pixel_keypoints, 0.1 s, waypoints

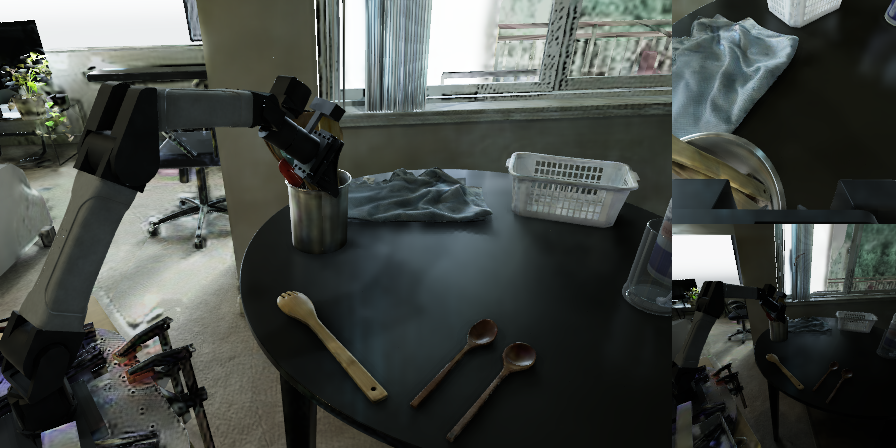R -11 -68 929, 71 40 58, 45 38 -81, 25. Camera 518, -2 -89 -46

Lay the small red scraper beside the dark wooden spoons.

R451410502491446501500455507
